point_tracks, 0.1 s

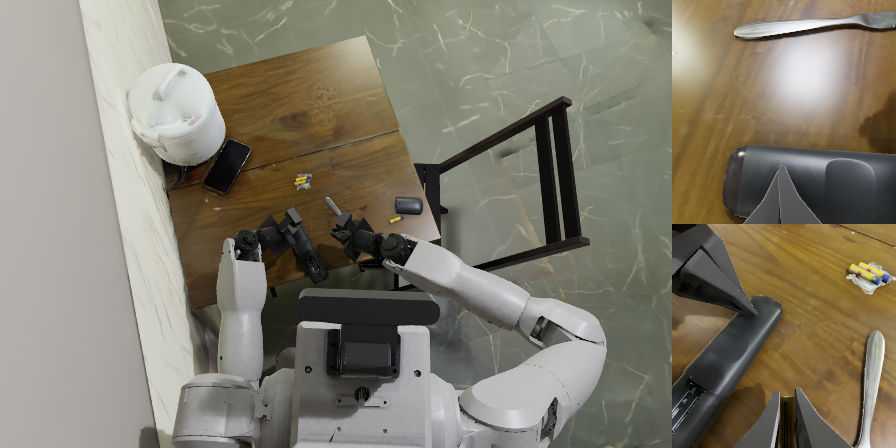R -3 24 1379, -73 -20 66, 52 -79 33, 9. L -117 20 1422, 55 -16 82, 56 80 -22, 0. Camera 1393, 0 -31 -95
0: (368.6, 243.0, 1.300)
1: (332.2, 237.2, 1.374)
2: (337.7, 228.7, 1.383)
10: (266.0, 239.2, 1.324)
11: (296.3, 234.1, 1.419)
12: (292.4, 228.4, 1.424)

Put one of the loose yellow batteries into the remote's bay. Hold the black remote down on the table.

0: (357.1, 253.6, 1.293)
1: (322.7, 241.5, 1.367)
2: (327.4, 236.2, 1.374)
10: (265.0, 244.3, 1.341)
11: (293.8, 240.8, 1.440)
12: (289.9, 235.3, 1.445)
